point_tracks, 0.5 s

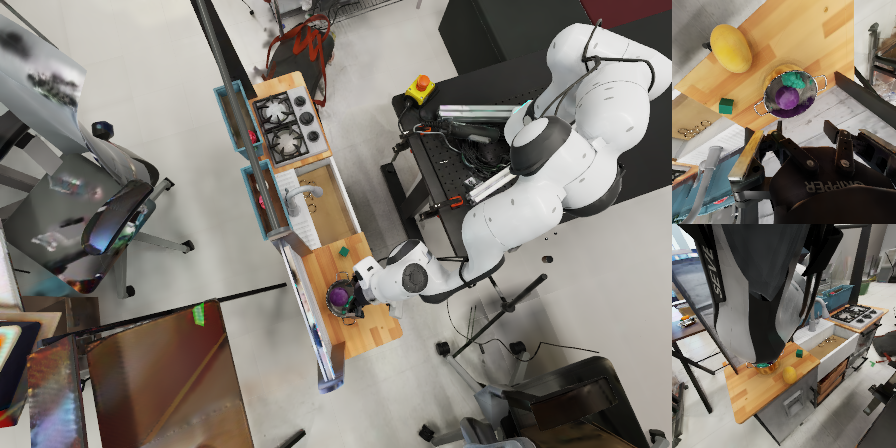R 35 233 1074, -43 31 84, -16 90 -41, 74. Camera 1244, 0 -20 -98
0: (366.3, 292.1, 0.973)
1: (349.1, 283.2, 1.093)
2: (344.9, 312.6, 1.054)

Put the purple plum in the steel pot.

0: (367.9, 289.4, 0.968)
1: (349.8, 280.8, 1.088)
2: (345.6, 310.1, 1.049)
